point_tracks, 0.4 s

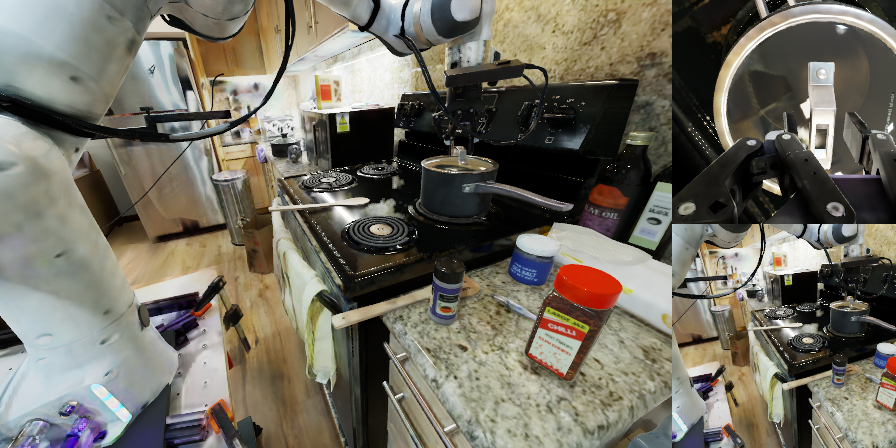R 307 -183 642, 14 89 44, -98 5 21, 40. Camera 356, -7 -89 -45
0: (464.4, 96.0, 0.589)
1: (474.1, 148.4, 0.635)
2: (447.8, 151.2, 0.648)

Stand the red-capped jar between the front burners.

0: (473.6, 73.5, 0.522)
1: (483.0, 134.5, 0.567)
2: (453.2, 136.9, 0.584)
